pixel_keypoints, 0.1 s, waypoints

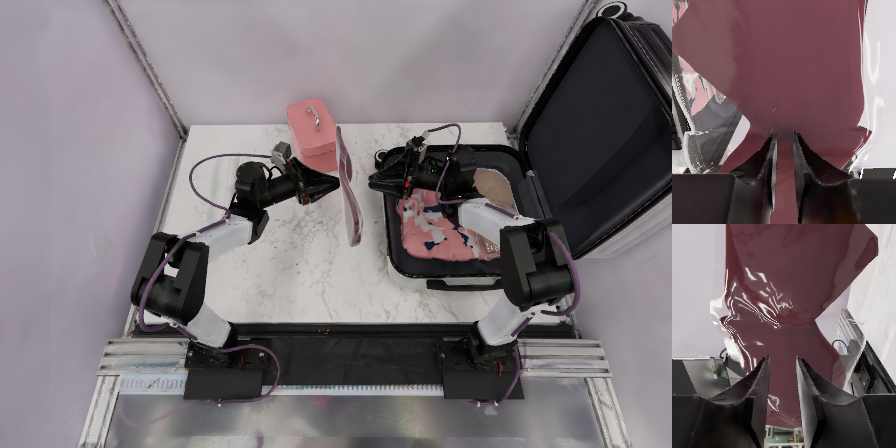R 90 -103 856, -97 -21 15, 2 51 86, 23. L -7 -99 861, 90 -38 20, -2 -50 -86, 13. Camera 960, -2 -50 -87

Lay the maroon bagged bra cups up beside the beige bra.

R588450502537427506536441498 L449467500497434508497442496
